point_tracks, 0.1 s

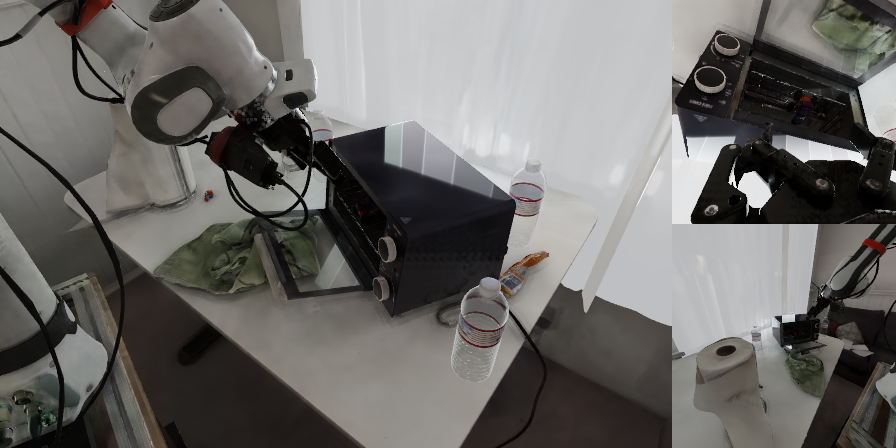R -23 -84 735, 45 47 76, -67 -39 63, 86. Camera 634, -6 -78 -62
0: (285.1, 129.8, 0.643)
1: (344.0, 185.0, 0.701)
2: (303.4, 165.1, 0.768)

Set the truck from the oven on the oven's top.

0: (286.3, 141.9, 0.681)
1: (345.9, 190.4, 0.735)
2: (311.6, 167.6, 0.806)
